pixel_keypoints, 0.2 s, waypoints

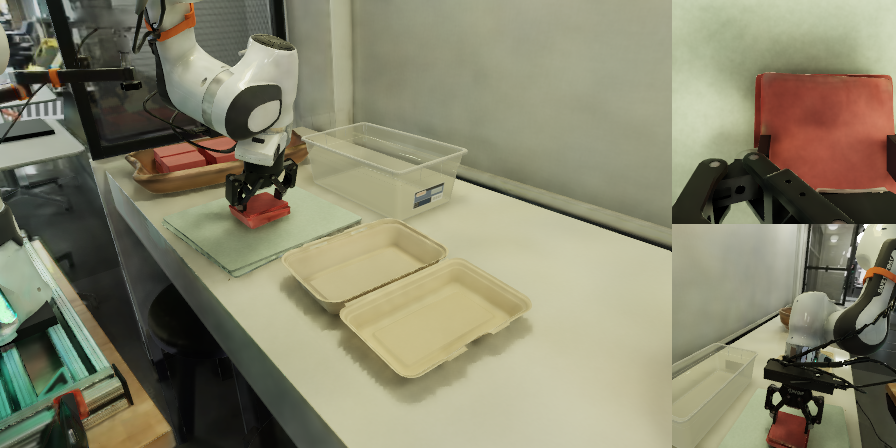R -154 -30 925, -17 72 67, 79 -30 53, 77. Camera 409, -5 -89 -45

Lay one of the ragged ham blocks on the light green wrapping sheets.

R428406498411484510436472486
